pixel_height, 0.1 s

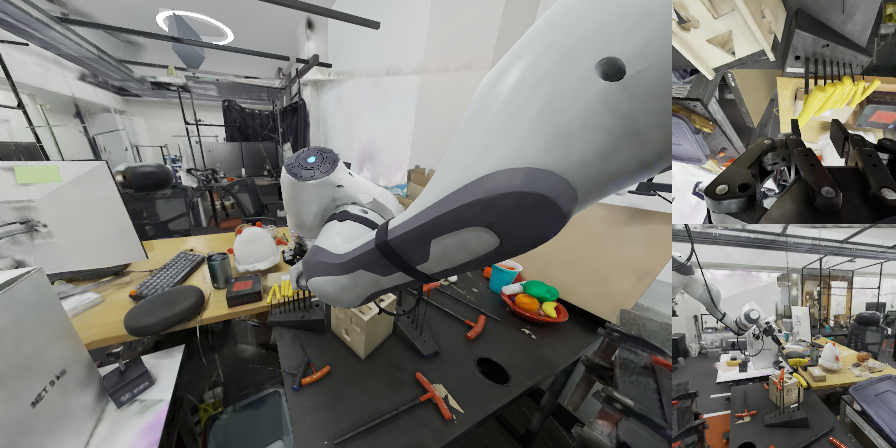R -58 293 483, -7 80 60, -95 12 -28, 33. Camera 564, 0 35 94, 100 -1 0

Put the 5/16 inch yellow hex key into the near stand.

R304271244511516502499
